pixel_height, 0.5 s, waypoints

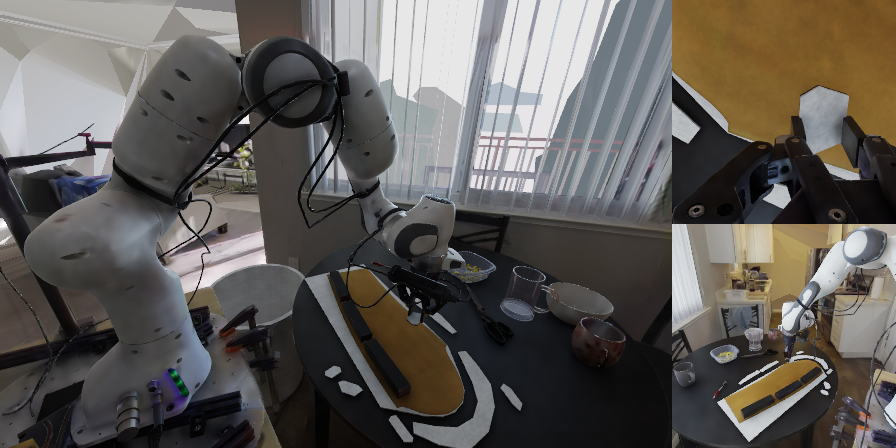R 229 530 600, -2 100 2, -77 -3 64, 32. Camera 627, 0 39 92, 100 0 0

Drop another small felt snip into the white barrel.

R362278110498501498468
